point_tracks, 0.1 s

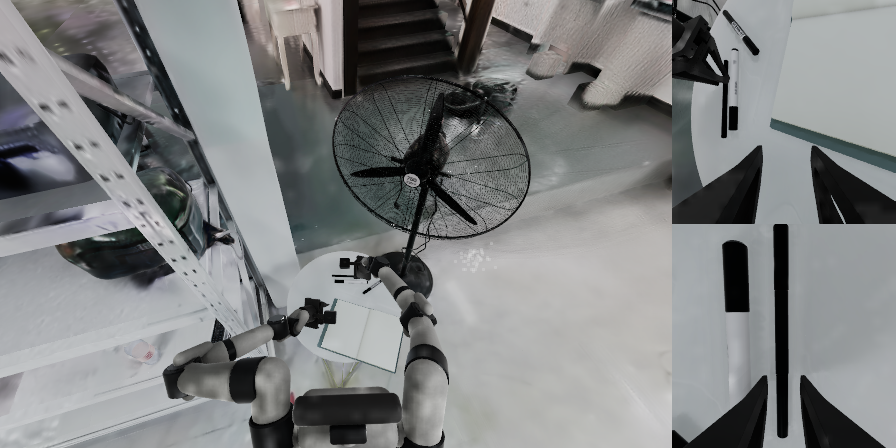R 90 228 1317, -32 50 80, 6 -84 55, 23. L -38 330 1133, 58 10 81, -4 100 -9, 35. Camera 1182, -3 -64 -77
0: (367.0, 264.5, 1.220)
1: (356.1, 279.5, 1.305)
2: (356.3, 270.6, 1.329)
10: (305.3, 314.5, 1.036)
11: (325.8, 317.0, 1.130)
12: (326.4, 302.5, 1.135)

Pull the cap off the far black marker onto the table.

0: (366.6, 265.9, 1.226)
1: (355.5, 280.9, 1.310)
2: (355.7, 271.9, 1.334)
10: (307.6, 313.5, 1.046)
11: (328.9, 314.9, 1.139)
12: (329.4, 300.4, 1.141)
